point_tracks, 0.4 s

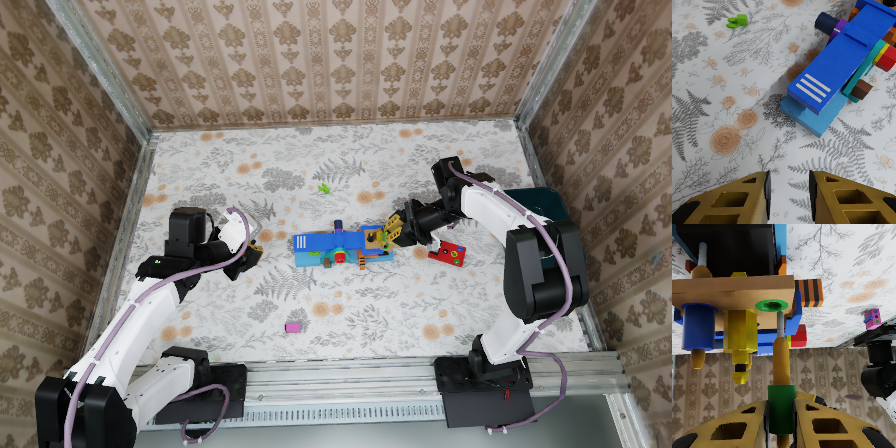R 121 25 914, -77 37 52, 6 85 -52, 13. L -179 50 885, 56 -12 82, 69 62 -38, 21. Camera 939, -2 -49 -87
0: (437.0, 214.6, 0.852)
1: (388.5, 228.7, 0.923)
2: (390.4, 241.3, 0.905)
10: (209.8, 257.2, 0.786)
11: (260.1, 252.8, 0.877)
12: (248.7, 240.9, 0.892)

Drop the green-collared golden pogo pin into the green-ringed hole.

0: (437.7, 214.7, 0.854)
1: (390.2, 230.3, 0.925)
2: (391.2, 238.0, 0.915)
10: (209.8, 257.2, 0.786)
11: (260.0, 252.7, 0.877)
12: (248.8, 241.1, 0.892)
